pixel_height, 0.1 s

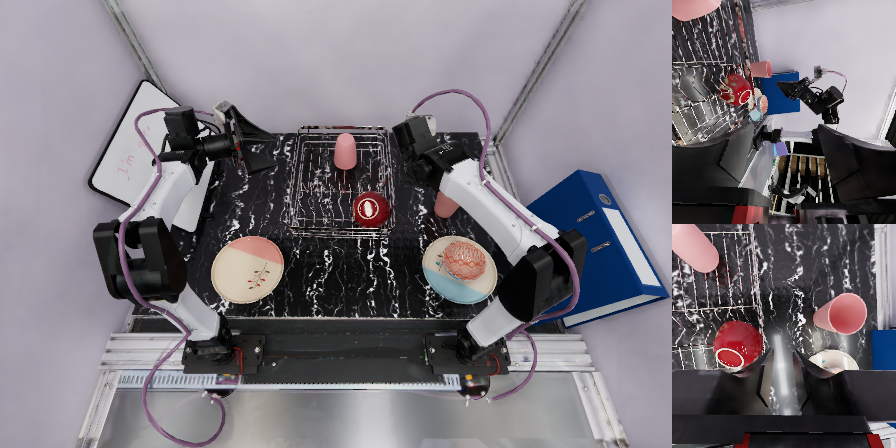R 188 628 508, 14 72 68, 99 -9 -11, 27. L -162 543 527, 91 14 39, 18 -98 -7, 86. Camera 854, -1 86 51, 100 1 0

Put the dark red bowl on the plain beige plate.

R402183231494508499501 L271150310500500500501
